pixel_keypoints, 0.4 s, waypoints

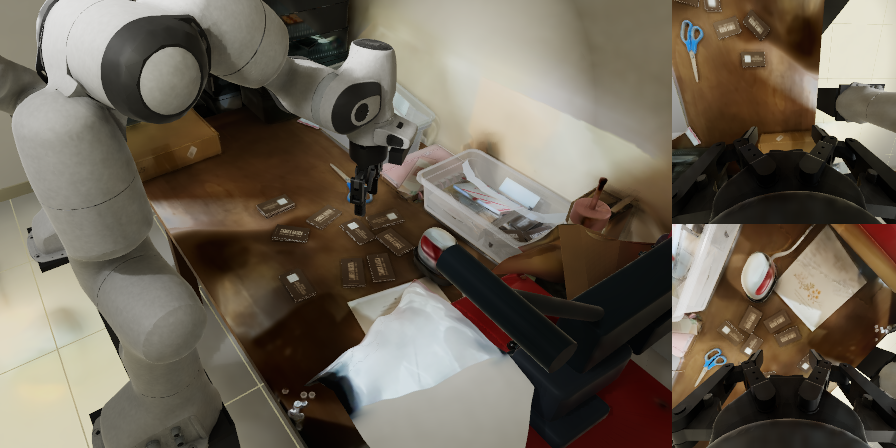R 63 -50 1085, 0 77 64, -36 60 -72, 72. L -350 -324 1277, -2 77 64, -82 35 -45, 85. Camera 886, 0 -76 -65

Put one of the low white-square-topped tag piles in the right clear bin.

R555381648548429634555460643
